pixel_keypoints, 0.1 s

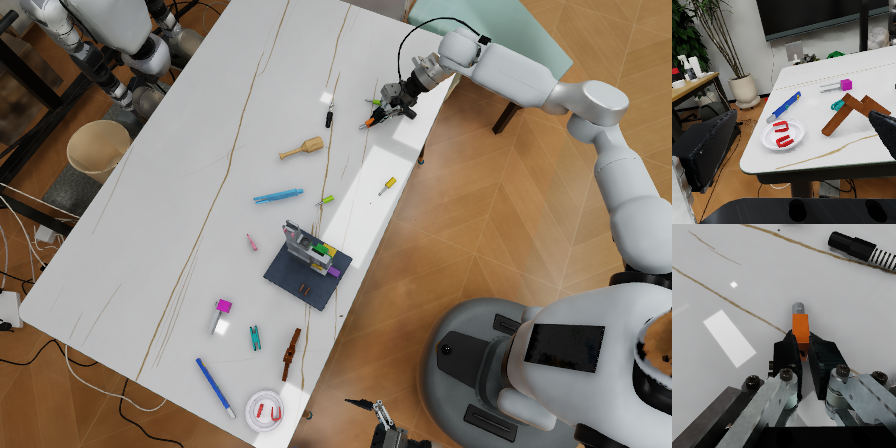R 104 -297 1237, -67 47 57, -38 -88 28, 12. L 2 414 876, -94 -31 14, 33 -79 51, 102. Camera 1100, 0 -31 -95

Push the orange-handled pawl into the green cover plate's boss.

R566306494537350496534342493
